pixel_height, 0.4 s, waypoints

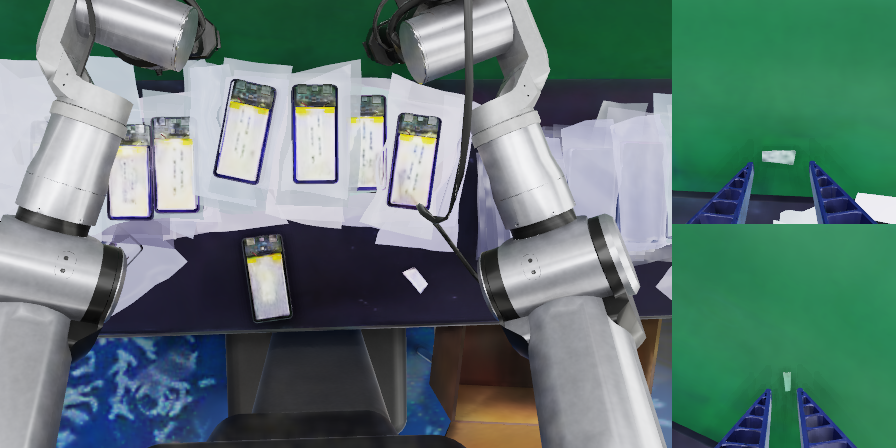R 125 817 227, -17 93 32, 89 1 46, 21. L -185 814 200, -1 98 19, 100 0 9, 44. Camera 839, 5 100 -8, 100 -5 0

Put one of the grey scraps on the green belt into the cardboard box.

R392034017500500500499 L187047025500500500499
